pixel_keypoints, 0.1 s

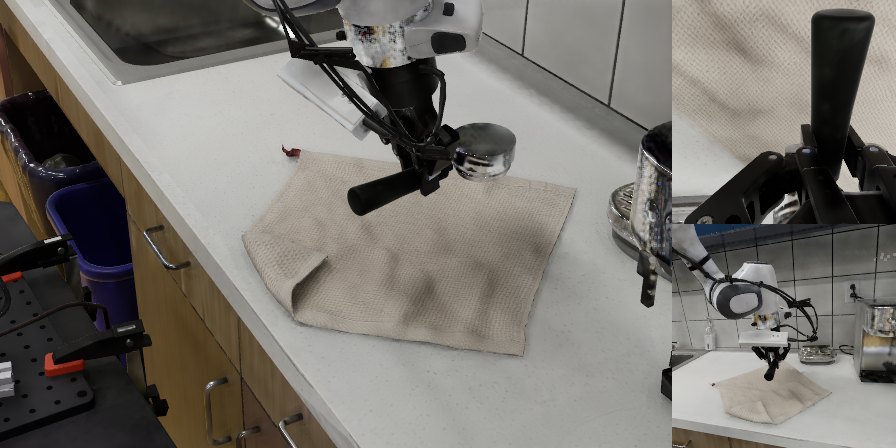R 90 -50 1166, 20 73 65, -56 -46 69, 25. Camera 858, 0 -85 -53

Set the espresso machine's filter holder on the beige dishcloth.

R577323552600461553588449538
